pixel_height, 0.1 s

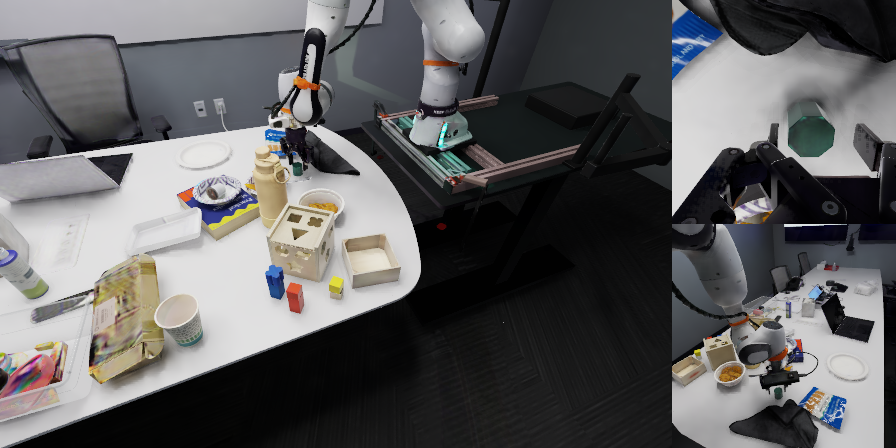R -140 693 1062, 0 100 -2, 83 -1 -56, 66. Camera 732, 0 68 73, 100 0 0

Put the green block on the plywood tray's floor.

R297166033501501500499
